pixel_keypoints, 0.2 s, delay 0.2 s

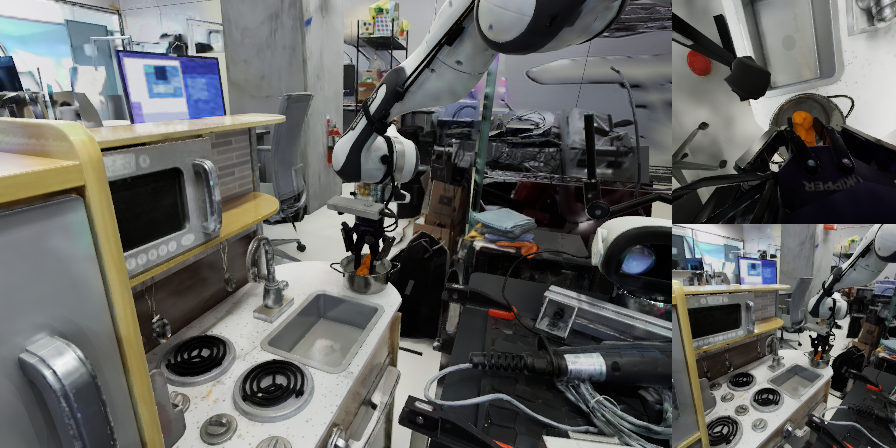R 71 108 930, -8 98 19, -80 -18 57, 38. Camera 476, 0 -94 -34

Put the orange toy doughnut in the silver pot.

R532505512530576527524573504
